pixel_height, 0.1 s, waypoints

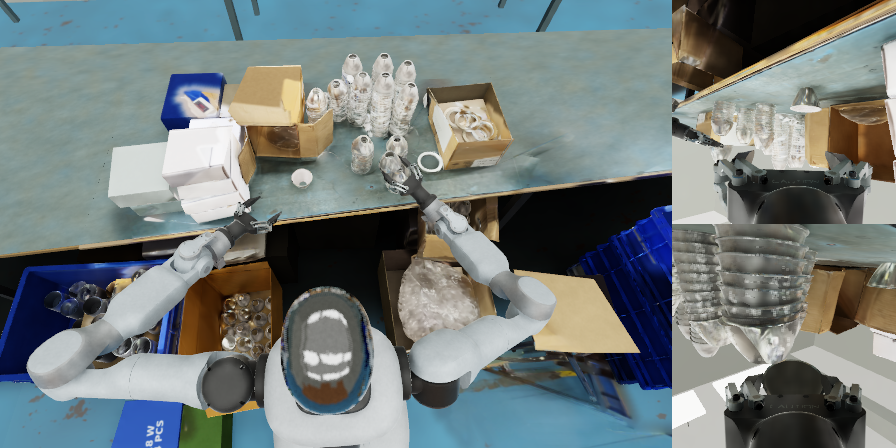R 156 1009 711, -69 -29 67, -71 8 -70, 74. L -228 1015 561, 61 27 74, -78 5 62, 93. Camera 1166, -2 90 44, 100 2 0

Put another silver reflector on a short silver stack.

R397163144506504501484 L271205151500500500501
